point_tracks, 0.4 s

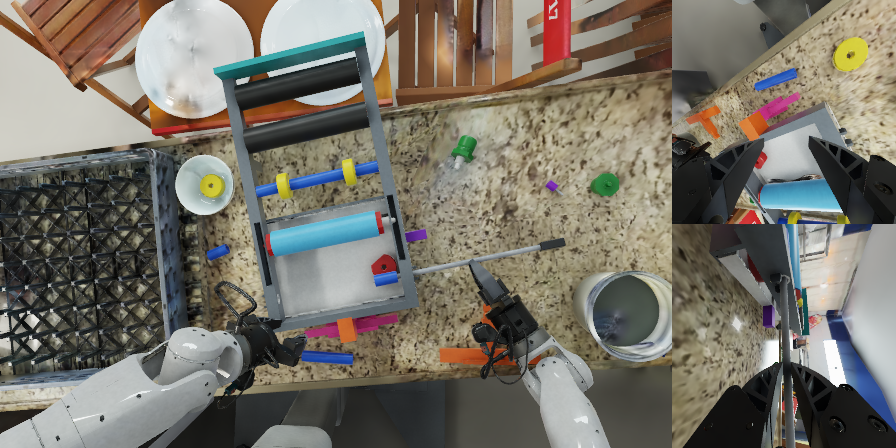R 271 77 981, -53 -81 25, -15 -20 -97, 10. L -87 201 958, 47 -2 88, -84 -33 44, 65. Camera 1101, -12 0 -99
0: (515.4, 317.3, 0.951)
1: (475.8, 265.0, 0.995)
2: (477.6, 263.0, 0.967)
10: (249.8, 345.8, 0.852)
11: (271.8, 321.5, 0.977)
12: (307.9, 340.5, 0.939)

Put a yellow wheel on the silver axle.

0: (515.3, 317.3, 0.951)
1: (476.0, 264.6, 0.991)
2: (477.3, 263.3, 0.971)
10: (212.1, 356.9, 0.871)
11: (249.7, 327.0, 0.987)
12: (270.7, 365.6, 0.954)
